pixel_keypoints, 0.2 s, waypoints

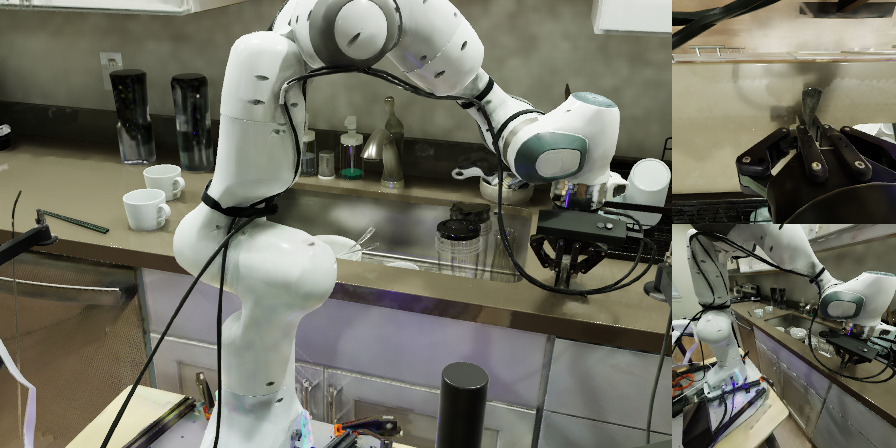R 407 104 1188, 2 86 50, -95 -13 28, 13. Camera 604, 0 -92 -40

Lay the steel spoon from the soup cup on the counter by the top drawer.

R738507500735592503723590500
